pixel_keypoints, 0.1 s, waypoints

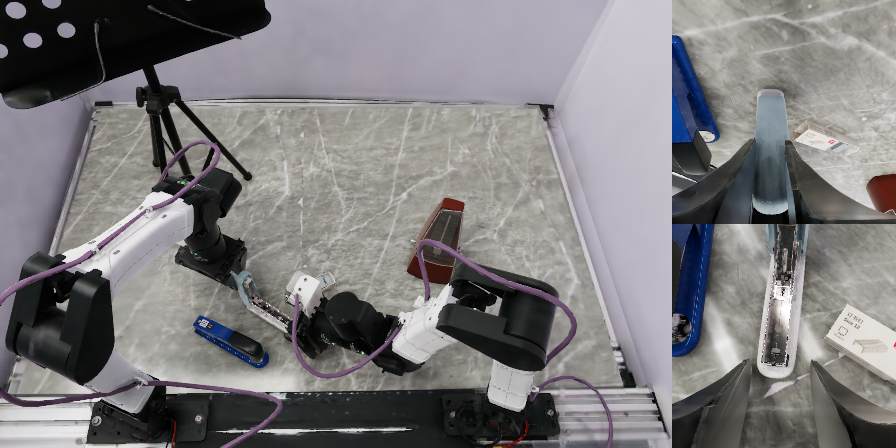R -80 190 977, -82 -12 56, 44 -76 49, 47. L -190 100 948, -3 50 87, 44 -77 46, 23. Camera 952, 2 -53 -85

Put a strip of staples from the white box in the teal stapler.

R538660459474657466495612471 L388538497403573495393597497
